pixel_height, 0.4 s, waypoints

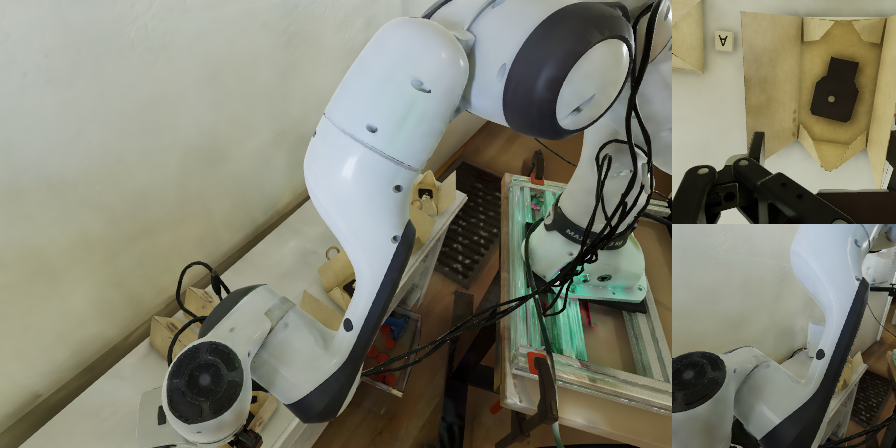R -193 684 164, -22 97 12, 83 25 -50, 88. Camera 764, 0 75 66, 100 0 0

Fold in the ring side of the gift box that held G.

R209420065497499492501
